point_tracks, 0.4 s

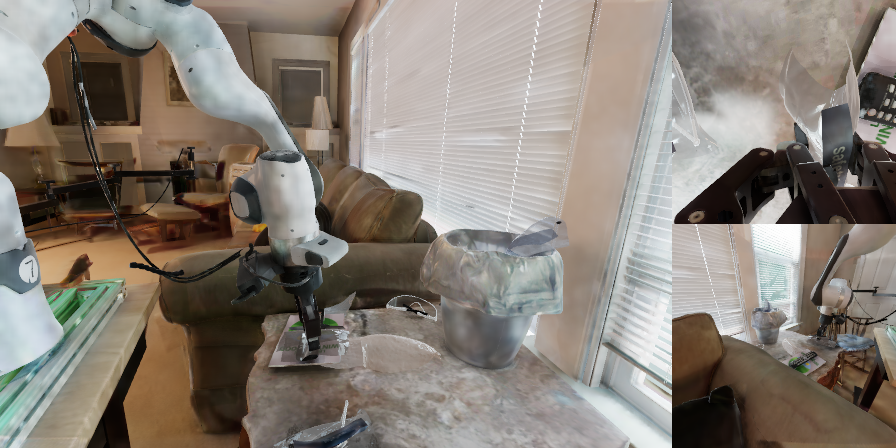R -45 217 621, 12 95 30, -25 -26 93, 29. Camera 483, 2 -97 -25
0: (302.2, 281.7, 0.585)
1: (314.5, 346.4, 0.597)
2: (309.7, 331.1, 0.644)

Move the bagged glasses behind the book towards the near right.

0: (287.0, 307.2, 0.557)
1: (300.3, 366.5, 0.589)
2: (296.8, 359.5, 0.606)
